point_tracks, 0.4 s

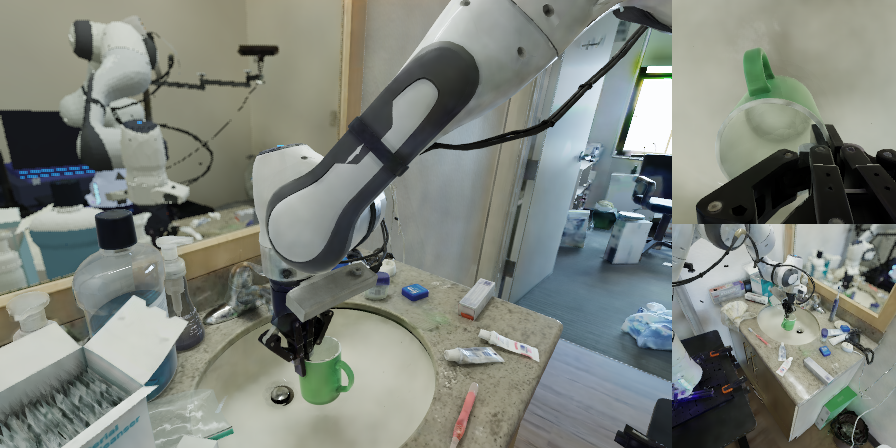R -54 230 558, 7 96 27, -73 23 -64, 5. Camera 409, 4 -94 -33
0: (295.3, 299.2, 0.526)
1: (308.7, 362.7, 0.566)
2: (296.1, 370.4, 0.550)

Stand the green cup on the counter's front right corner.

0: (334.2, 229.5, 0.506)
1: (344.3, 300.9, 0.545)
2: (334.9, 305.9, 0.532)
